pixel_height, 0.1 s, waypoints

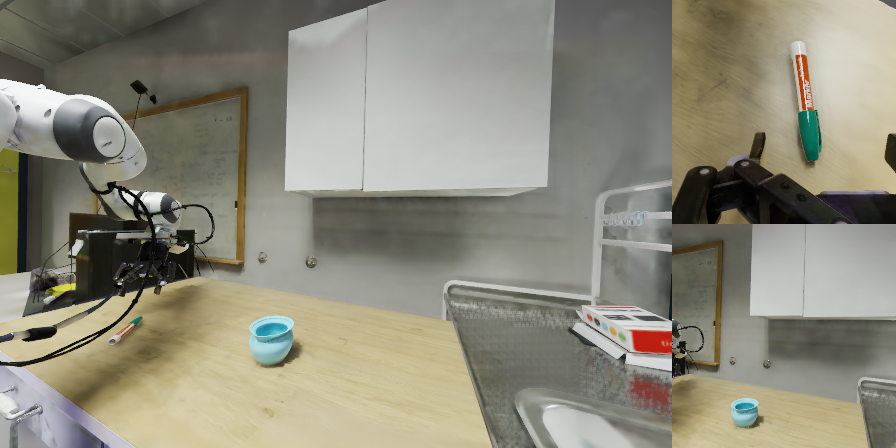R -589 242 649, 14 83 -53, -97 2 -23, 88. Camera 325, 0 1 100, 100 -3 0

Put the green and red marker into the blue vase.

R140297077489490499500
